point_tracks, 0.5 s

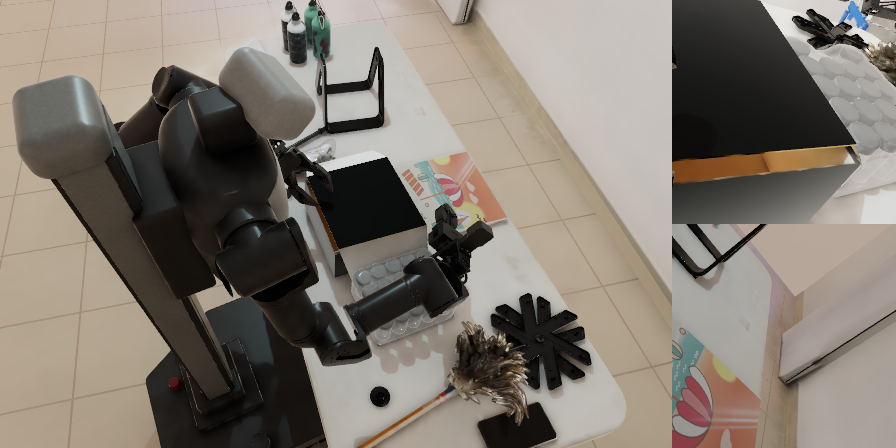R 302 -48 1350, 15 -65 74, 80 52 30, 0. L -35 -76 1399, 71 69 16, -68 60 43, 60. Camera 1242, 0 -59 -81
0: (446.9, 236.0, 1.261)
1: (443.3, 204.7, 1.347)
2: (448.6, 208.6, 1.353)
10: (293.1, 167.4, 1.379)
11: (314.3, 205.8, 1.416)
12: (333.0, 188.4, 1.382)

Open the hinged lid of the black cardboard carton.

0: (446.8, 235.6, 1.261)
1: (443.1, 204.3, 1.347)
2: (448.4, 208.2, 1.353)
10: (307.1, 135.3, 1.300)
11: (331.3, 175.7, 1.335)
12: (350.3, 155.8, 1.298)
